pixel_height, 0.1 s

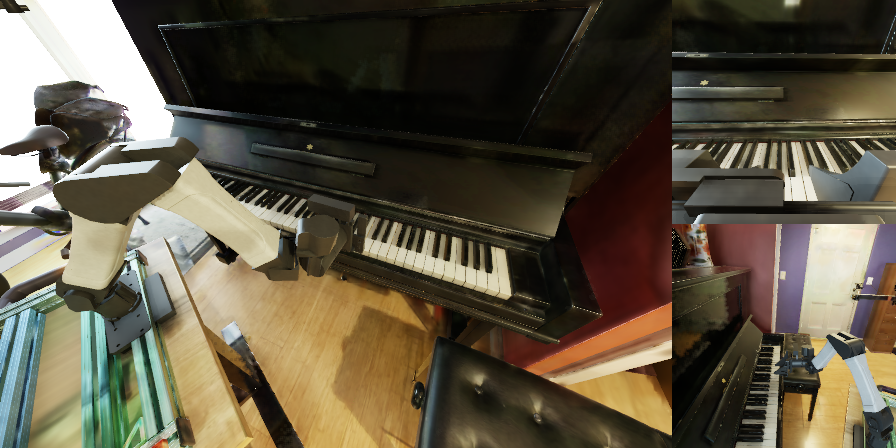R 16 417 405, 44 12 89, 90 0 -44, 73. Camera 476, -4 71 71, 100 5 0

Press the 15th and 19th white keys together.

R352231044503497498500
